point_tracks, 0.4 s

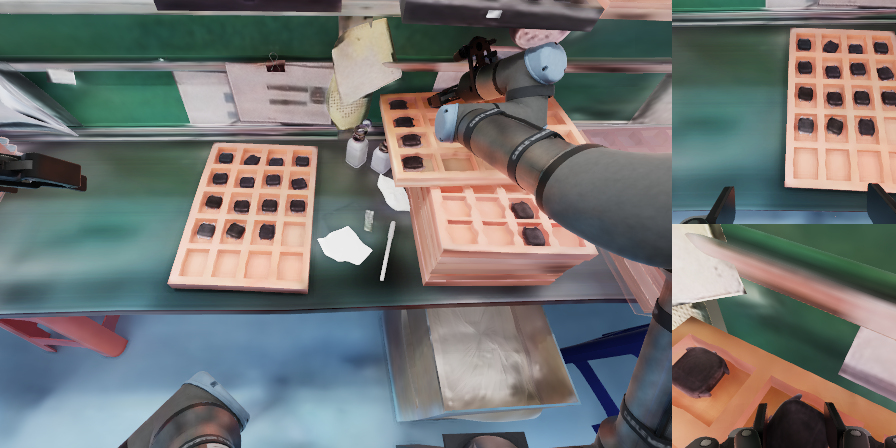R 279 -346 897, -40 -14 91, 85 -44 30, 42. L -385 -53 440, -3 7 100, 100 -2 3, 88. Camera 774, 2 -55 -84
0: (471.0, 87.5, 0.788)
1: (428.7, 101.8, 0.888)
2: (445.8, 94.5, 0.906)
10: (-51.9, 161.6, 0.320)
11: (91.7, 184.1, 0.442)
12: (9.8, 185.3, 0.438)

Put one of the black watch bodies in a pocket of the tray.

0: (470.0, 90.0, 0.794)
1: (426.1, 105.1, 0.891)
2: (446.9, 96.1, 0.914)
